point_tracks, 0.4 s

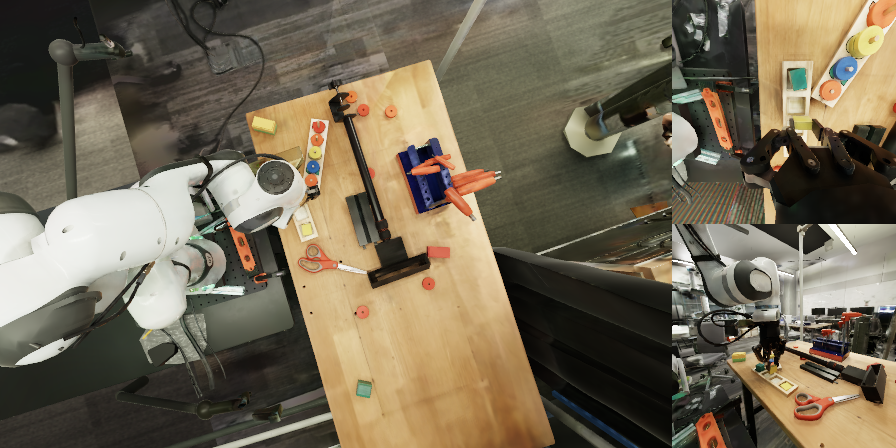R -107 -63 1023, 1 6 100, 95 -32 1, 31. Camera 1072, -1 -6 -100
0: (292.8, 195.9, 0.903)
1: (289.8, 204.7, 1.023)
2: (307.0, 198.9, 1.023)

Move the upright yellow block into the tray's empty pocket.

0: (293.8, 207.1, 0.905)
1: (295.5, 212.8, 1.024)
2: (302.0, 210.4, 1.025)
